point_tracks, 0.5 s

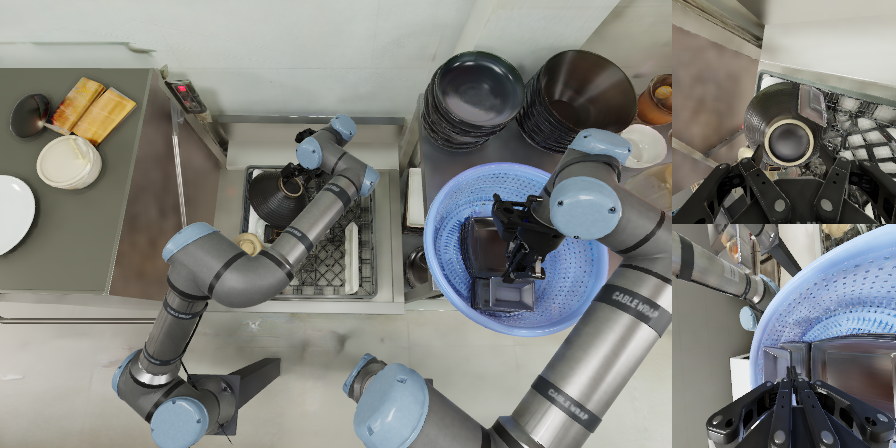R 363 112 717, -12 74 66, 8 -65 75, 4. L -142 -142 1169, -54 41 74, 79 -8 61, 88. Camera 1268, -1 -29 -96
0: (537.8, 236.3, 0.638)
1: (510.5, 281.7, 0.708)
2: (507.0, 272.8, 0.726)
10: (311.4, 163.7, 1.081)
11: (307.6, 182.6, 1.202)
12: (280.7, 182.7, 1.136)

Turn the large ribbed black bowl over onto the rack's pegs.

0: (523.9, 241.2, 0.673)
1: (501.1, 283.6, 0.744)
2: (498.5, 276.5, 0.759)
10: (307.5, 167.8, 1.100)
11: (299.2, 186.1, 1.209)
12: (282.6, 186.4, 1.167)
